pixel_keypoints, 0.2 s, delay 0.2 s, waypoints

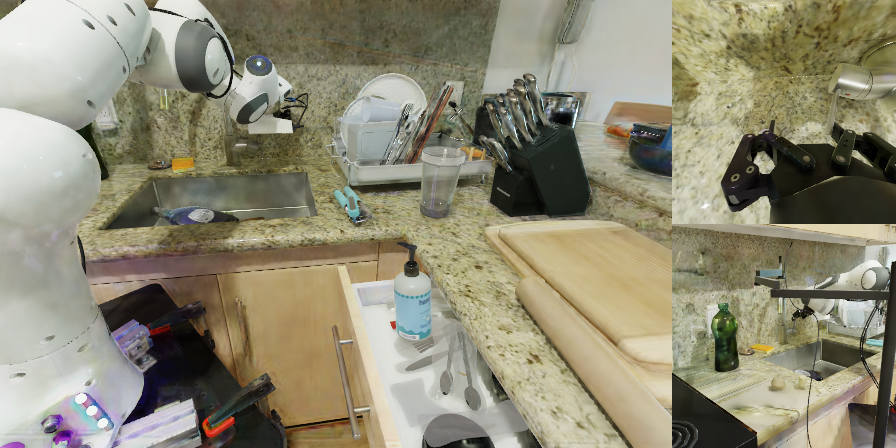R -230 -346 1197, -9 19 98, -99 4 -10, 89. Camera 371, 0 -88 -47

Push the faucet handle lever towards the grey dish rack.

R435331501453357500423359500
